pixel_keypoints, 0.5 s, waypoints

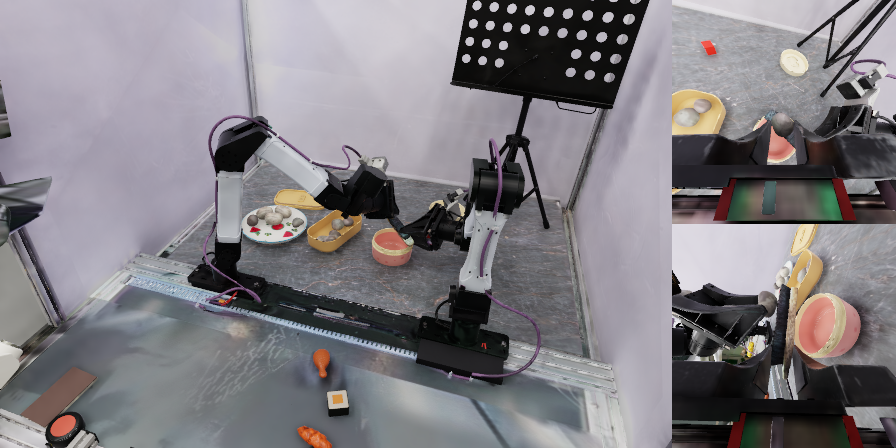R 190 22 1236, -80 -19 56, 34 63 70, 32. L 150 -39 1260, 54 -14 83, 84 1 -55, 34. Camera 817, 0 -83 -56

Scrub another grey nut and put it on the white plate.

R611525499570506508571513490 L535499476563493481556493467
